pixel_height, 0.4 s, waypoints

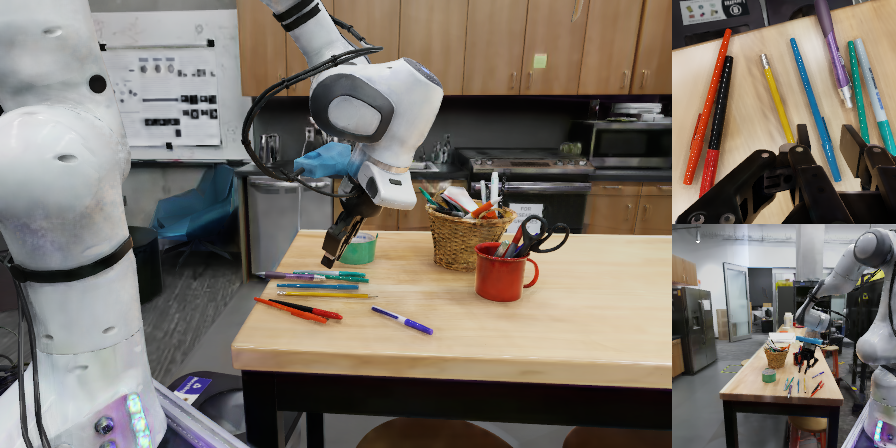R -10 266 748, -39 87 29, 41 -12 90, 26. Camera 337, 0 27 96, 100 1 0

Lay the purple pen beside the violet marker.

R278241077471476450499
